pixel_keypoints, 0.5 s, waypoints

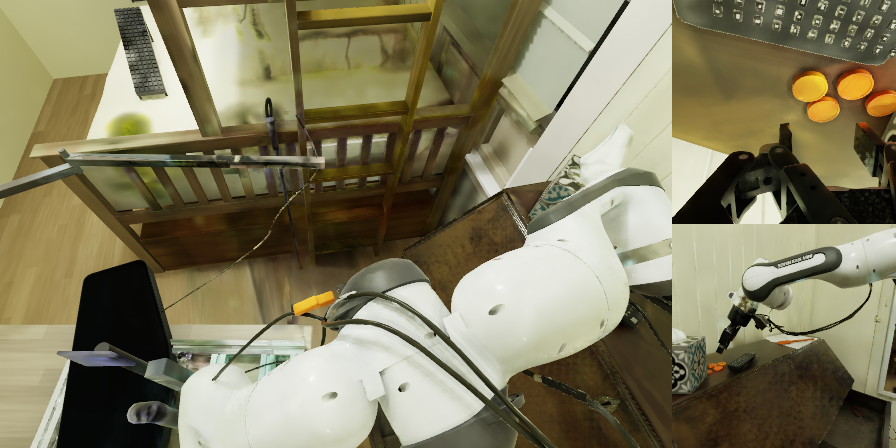R 606 65 710, 30 20 93, -74 -57 36, 50. Camera 950, 0 -56 -83

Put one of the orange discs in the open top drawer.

R834524507820554503781522507
